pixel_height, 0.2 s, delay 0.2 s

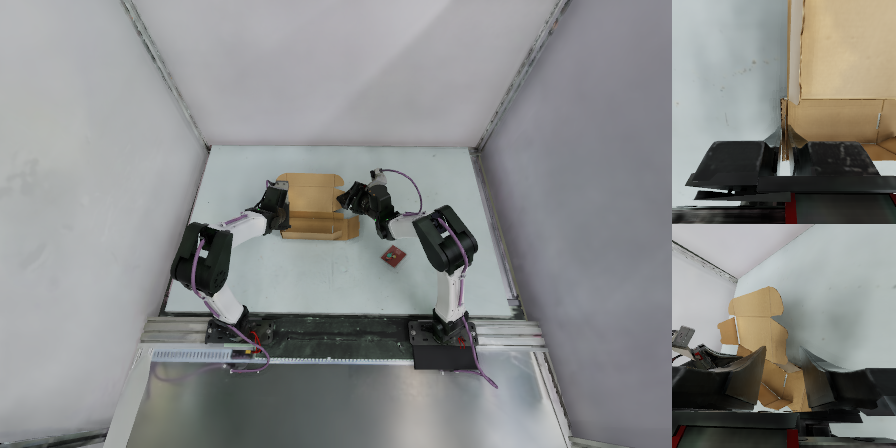R 27 899 621, -52 33 79, 73 65 20, 55. L -200 940 553, 2 79 62, 100 0 -4, 8. Camera 985, -1 87 50, 100 1 0

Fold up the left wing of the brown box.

R341195101504501501501 L283222045500500500493
